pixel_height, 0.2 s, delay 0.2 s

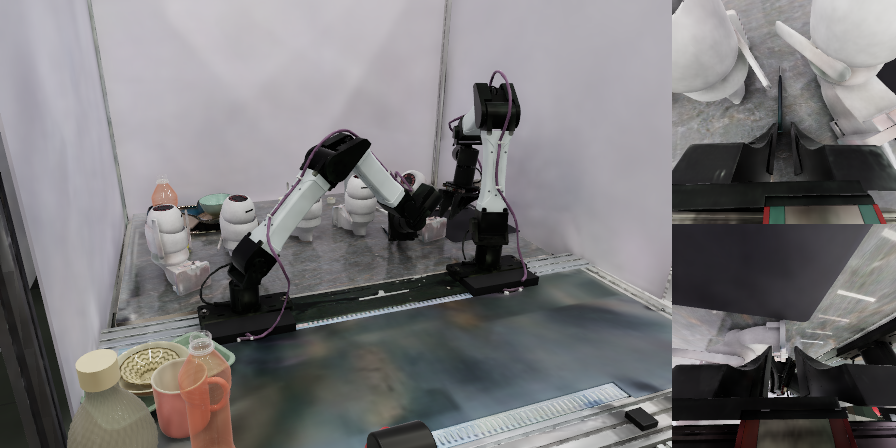R 335 511 1388, -13 99 -11, 55 -3 -84, 36. L 172 564 1343, -17 41 90, 99 5 16, 21. Camera 584, 0 37 93, 100 0 0

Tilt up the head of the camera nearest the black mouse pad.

R446221049499499501501 L404213095499525488501
